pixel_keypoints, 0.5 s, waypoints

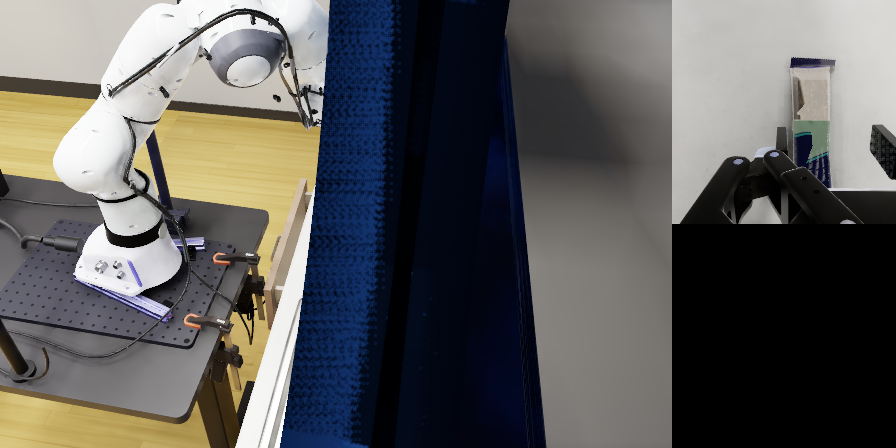R 62 -20 1452, -6 94 35, -98 -12 17, 64. Camera 1223, 0 -74 -68

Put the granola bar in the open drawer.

R533413503547488504510481503
